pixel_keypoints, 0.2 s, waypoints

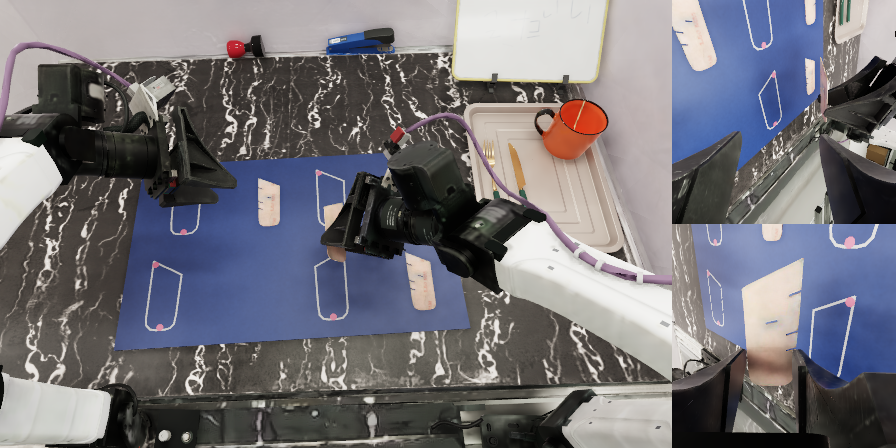R 8 19 632, -62 -9 78, 75 23 62, 38. L -170 -57 618, 77 -3 64, 61 -28 -74, 60. Camera 702, -1 -44 -90

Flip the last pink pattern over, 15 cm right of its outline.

R525559497472541534504548511 L262452438368449484337471467
